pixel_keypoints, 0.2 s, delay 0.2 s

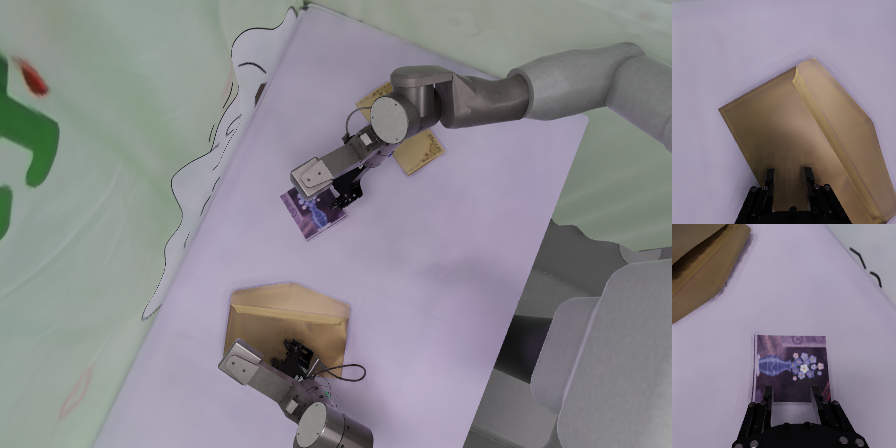R -15 -56 909, -43 39 81, -54 -84 12, 41. L -93 229 888, -33 -21 92, 58 -82 3, 31. Camera 939, 0 -15 -99

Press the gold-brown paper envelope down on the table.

R523404500500472500484435500 L498756497484688498468719498
